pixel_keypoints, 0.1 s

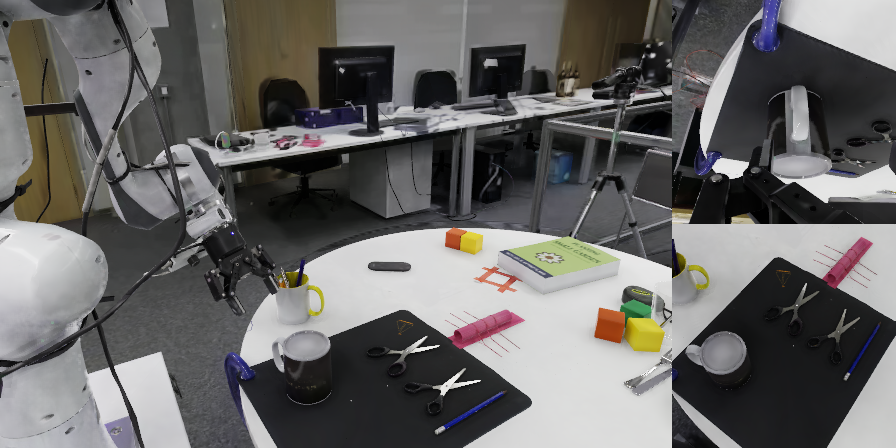R -148 157 906, 51 86 -1, 58 -34 74, 87. Camera 615, -3 -93 -37

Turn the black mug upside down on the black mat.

R387531480398630478436596477
